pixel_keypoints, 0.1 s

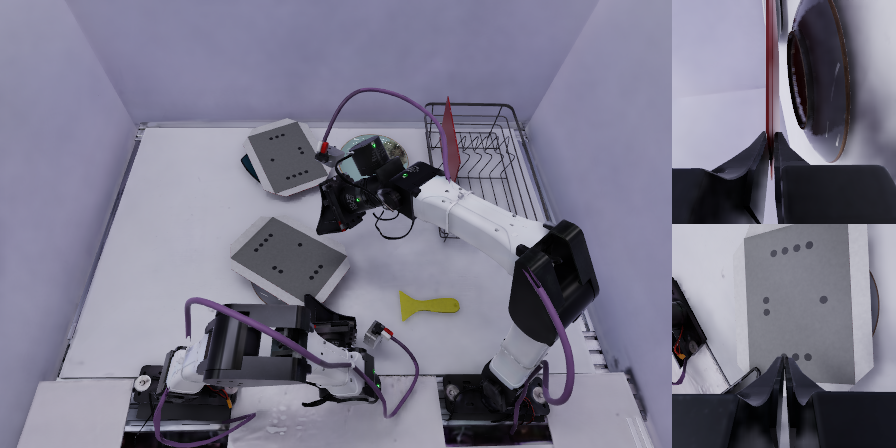R -29 6 798, -76 21 62, 54 -34 77, 0. L -51 162 825, -7 -76 65, -2 65 76, 3. Camera 855, 1 -52 -85

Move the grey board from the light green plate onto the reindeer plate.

L479699501477619499477613505
